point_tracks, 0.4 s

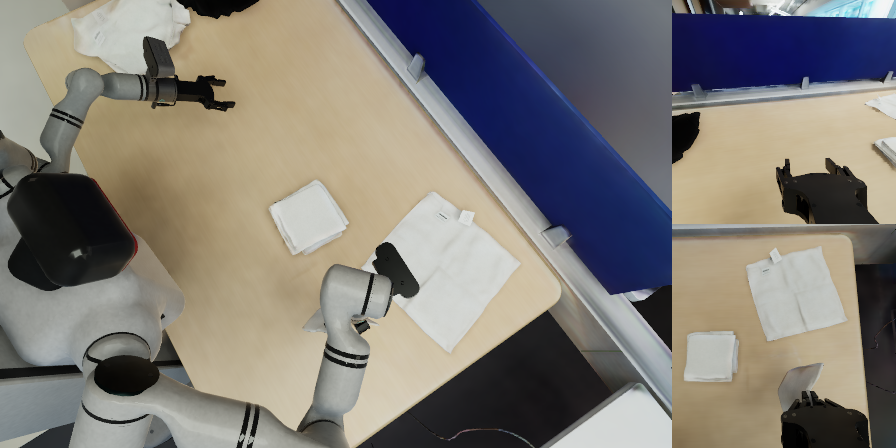R 32 184 849, -1 29 96, 53 81 -25, 9. L -290 -338 1075, 73 -15 67, 41 88 -25, 64. Camera 1069, 0 -30 -96
0: (354.3, 308.0, 0.734)
1: (347.7, 307.8, 0.853)
2: (355.3, 320.0, 0.845)
10: (178.5, 90.4, 0.996)
11: (229.7, 106.7, 1.065)
12: (218.7, 80.8, 1.086)

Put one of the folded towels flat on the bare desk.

0: (358.2, 340.8, 0.743)
1: (355.0, 336.5, 0.861)
2: (360.1, 345.1, 0.856)
